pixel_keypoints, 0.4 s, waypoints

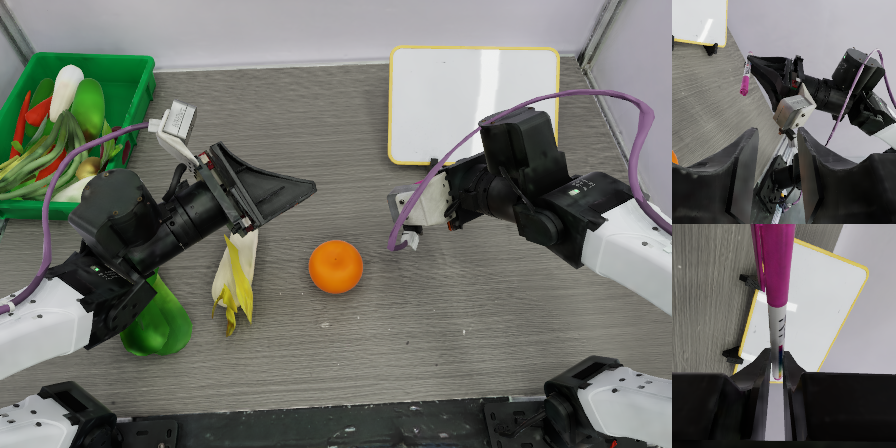R 174 -77 705, -35 -22 91, -29 -90 -32, 9. L -45 -43 584, 80 -54 27, 26 -9 -96, 30. Camera 723, -1 -54 -84

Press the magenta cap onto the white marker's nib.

R706452508658487509653468524 L374533516468452524458465527
